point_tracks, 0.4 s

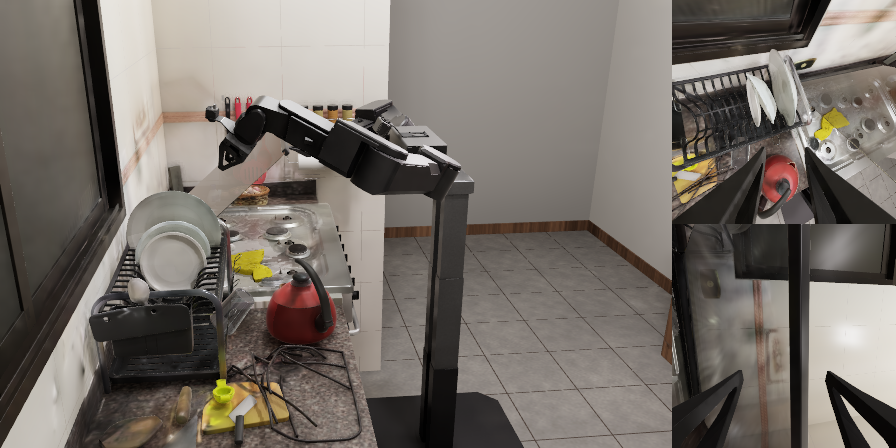R -149 -288 2149, -91 -1 -42, 15 -94 -29, 84. L -265 -150 1616, -56 61 55, 22 -53 82, 40. Base. Camera 858, 0 -94 -34
0: (323.8, 136.5, 2.200)
1: (287.5, 149.8, 2.164)
2: (291.7, 117.9, 2.133)
10: (250.6, 127.4, 1.550)
11: (230.5, 156.3, 1.641)
12: (221.5, 167.7, 1.592)
base: (0.000, 0.000, 0.000)

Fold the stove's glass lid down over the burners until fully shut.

0: (320.2, 125.5, 2.220)
1: (290.2, 148.9, 2.186)
2: (285.5, 117.2, 2.151)
10: (250.5, 127.4, 1.550)
11: (230.4, 156.3, 1.641)
12: (221.4, 167.7, 1.591)
base: (0.000, 0.000, -0.001)
